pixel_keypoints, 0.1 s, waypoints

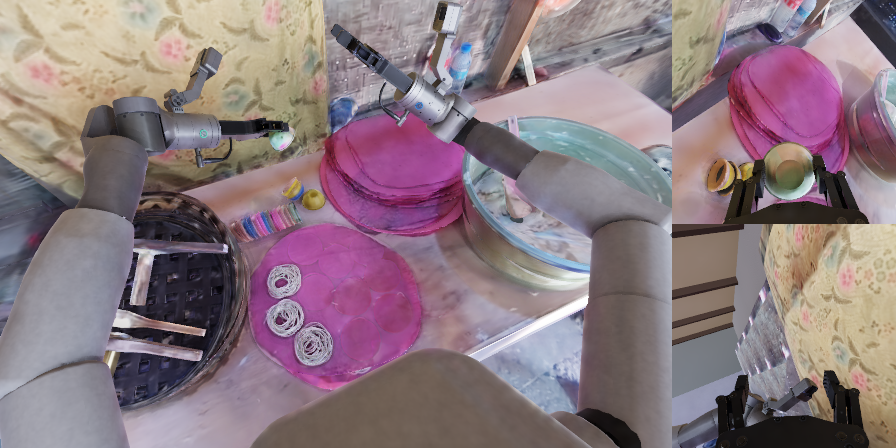R 8 -299 539, -82 -40 -41, -12 -59 80, 72. L -125 -191 691, 64 -20 74, 75 -2 -66, 47. Camera 711, 0 -56 -83

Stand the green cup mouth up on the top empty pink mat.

R561283500510226496502213503 L384347472449332455433346460
